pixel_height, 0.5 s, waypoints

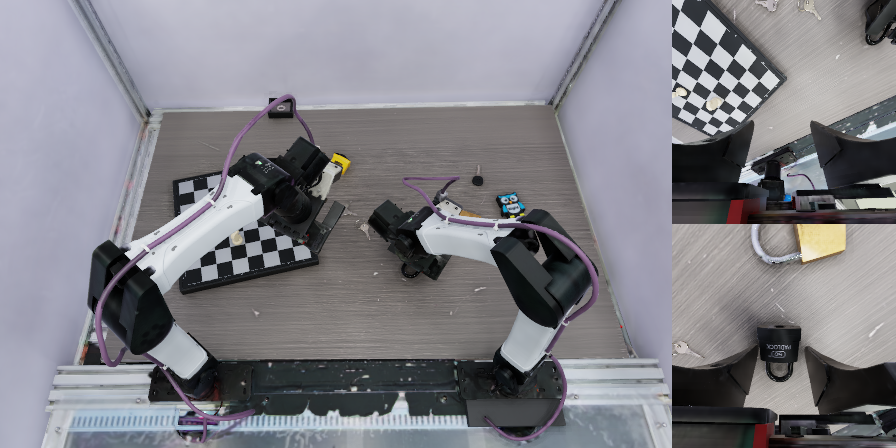R 166 929 440, 36 82 44, 79 -2 -61, 71. L -91 782 419, 18 95 27, 85 0 -53, 82. Camera 953, -2 87 49, 100 3 0

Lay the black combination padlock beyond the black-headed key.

R421255033500500501442 L301236171500500500501
